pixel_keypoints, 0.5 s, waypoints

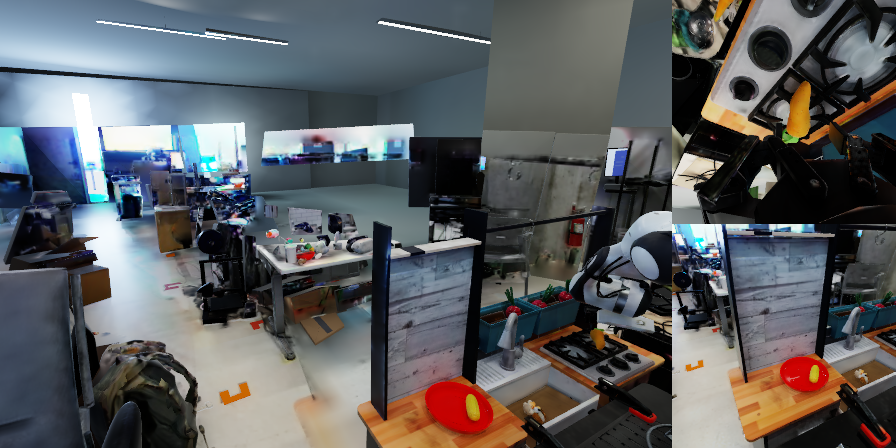R 952 373 1145, 22 77 60, -88 -10 45, 60. Camera 841, 0 -97 -23

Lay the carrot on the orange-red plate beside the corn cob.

R771645528773677528750669524
